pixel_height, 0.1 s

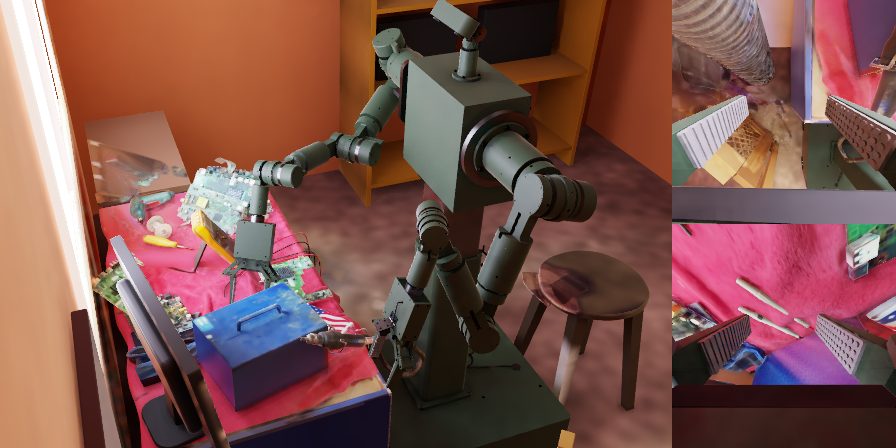R -225 1246 1456, -12 88 -46, 99 5 -16, 77. L 98 1157 1133, -27 96 -11, -35 1 94, 85. Camera 1289, 0 56 83, 100 0 0

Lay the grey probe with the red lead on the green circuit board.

R246307035501498500470
